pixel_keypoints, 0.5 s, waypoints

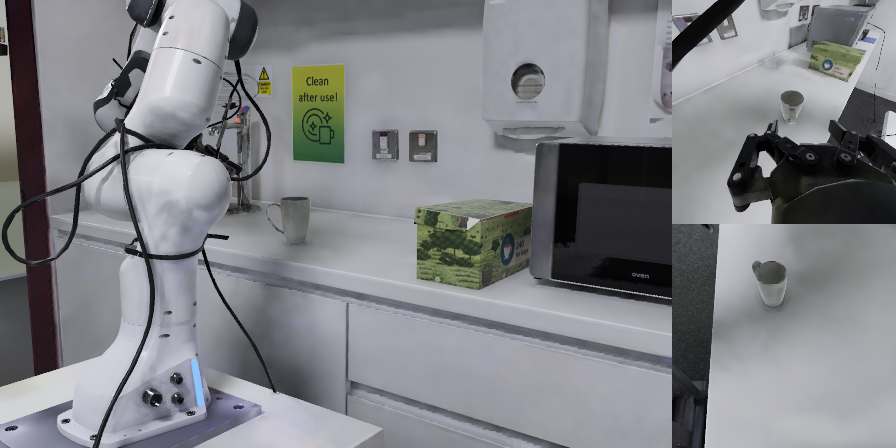R -225 -116 1549, 85 52 8, 0 15 -99, 88. Camera 321, 0 -98 -18

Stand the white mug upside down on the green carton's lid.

R364378503411417501405422506
